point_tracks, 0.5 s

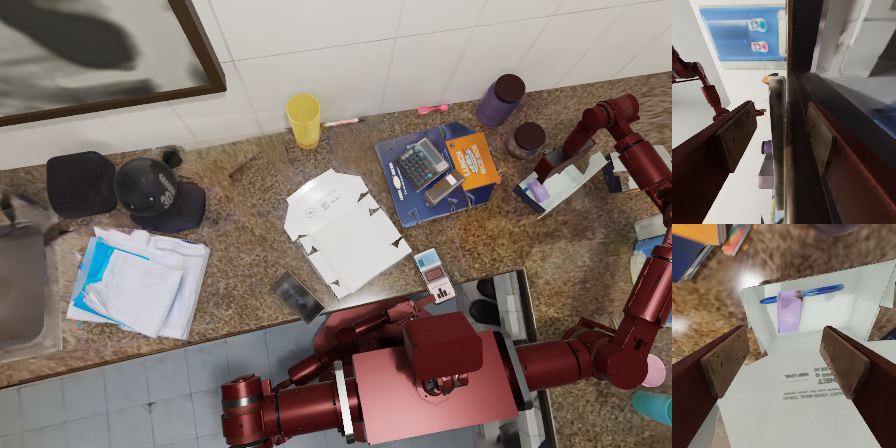R 628 -145 1270, 9 35 93, 86 -50 10, 55. L 285 230 1323, 92 -38 9, 0 22 98, 38. Camera 1345, 0 -22 -98
0: (566.2, 153.9, 1.158)
1: (539.4, 180.8, 1.266)
2: (560.1, 168.4, 1.274)
10: (393.4, 314.7, 1.313)
11: (427.1, 299.7, 1.351)
12: (431.1, 298.8, 1.295)

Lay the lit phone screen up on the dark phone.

0: (566.6, 154.5, 1.163)
1: (539.7, 181.3, 1.270)
2: (560.5, 169.1, 1.278)
10: (396.8, 312.5, 1.314)
11: (430.6, 297.5, 1.351)
12: (434.6, 296.7, 1.296)
